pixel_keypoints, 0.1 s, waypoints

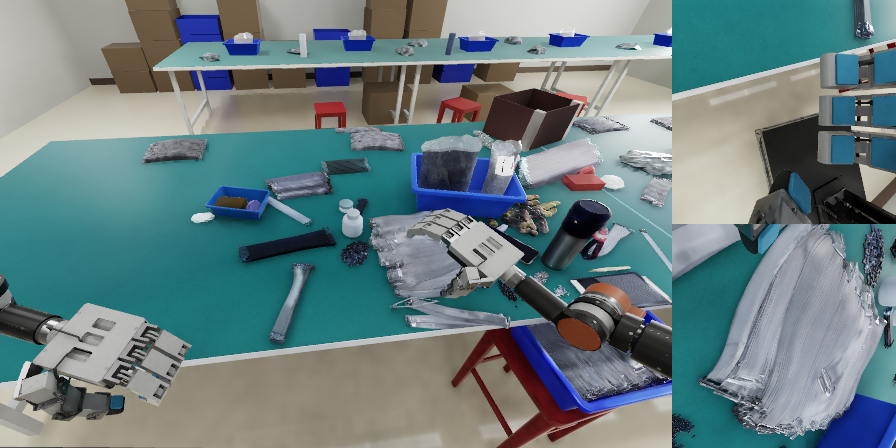R 272 120 746, -2 55 83, 4 83 -55, 140, tips -102 -34 149, -162 -198 129, -133 -217 126, -105 -236 124. L -351 310 515, 3 73 68, 95 -23 21, 18, tips -99 70 133, -89 99 124, -63 114 123, -35 126 115. Base. Head 0 41. Camera 655, 1 -75 -66

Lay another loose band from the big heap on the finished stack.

R623536502599528504615618498t500499500i501501501m501501501r501501501 L265722498317754500289767498t500501500i501499499m500499499r500499499 B500500500
